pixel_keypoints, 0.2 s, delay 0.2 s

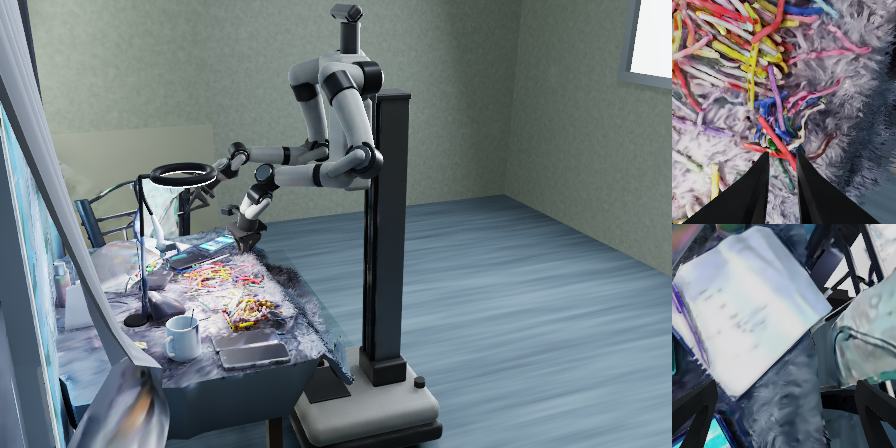R -503 -73 2200, -73 67 11, -34 -50 80, 89. L -273 78 1922, -20 80 57, 73 -27 63, 17. Base. Camera 835, 0 -94 -34

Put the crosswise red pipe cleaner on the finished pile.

R377432500355479500350457500 L389491547398541535383546536 B500500500
